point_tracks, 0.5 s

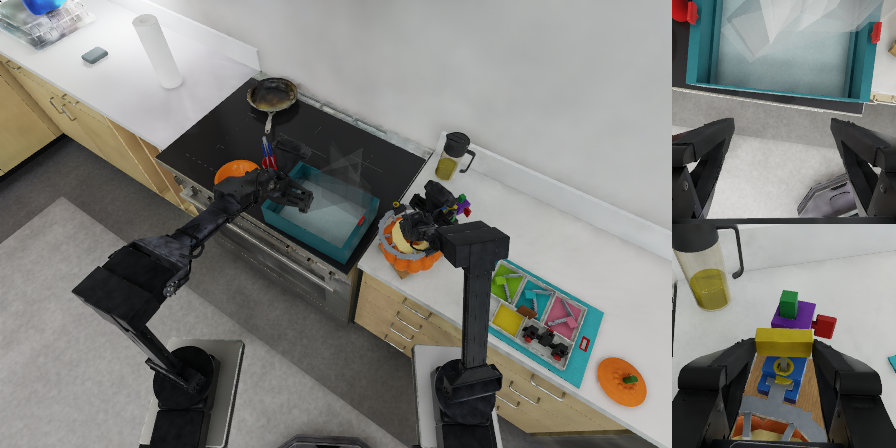R 335 -54 1077, 69 -32 65, 66 64 -39, 44. L -113 -62 942, 19 9 98, 91 36 -21, 78. Camera 1082, 1 -51 -86
0: (427.1, 218.4, 0.999)
1: (440.1, 199.3, 1.089)
2: (456.8, 212.6, 1.064)
10: (276.2, 192.0, 0.825)
11: (309.2, 206.7, 0.932)
12: (276.2, 193.6, 0.953)

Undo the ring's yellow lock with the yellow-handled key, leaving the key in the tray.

0: (443.5, 228.2, 0.981)
1: (446.4, 205.7, 1.075)
2: (452.9, 208.0, 1.070)
10: (276.1, 192.0, 0.825)
11: (309.2, 206.7, 0.932)
12: (276.2, 193.7, 0.953)
